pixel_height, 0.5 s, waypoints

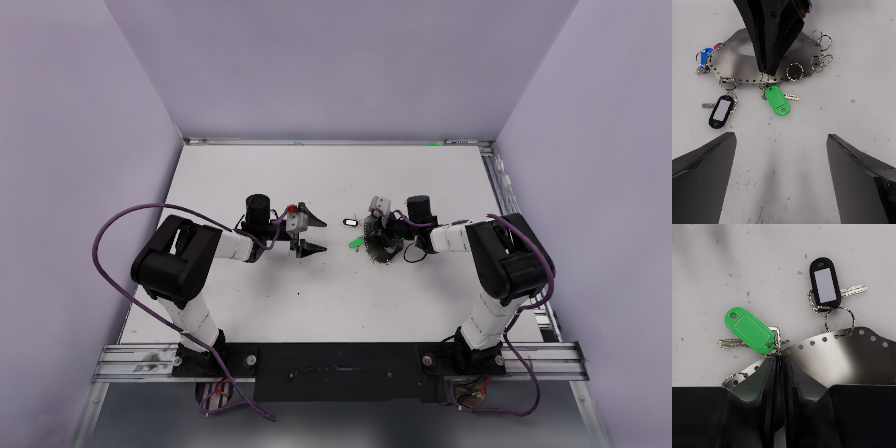R 104 823 456, -82 48 31, 36 0 93, 2. L -35 759 420, 99 15 6, 3 15 -99, 69. Camera 854, 0 86 52, 100 0 0

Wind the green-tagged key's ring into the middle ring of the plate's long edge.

R370236031500500500498 L323236095500500500501
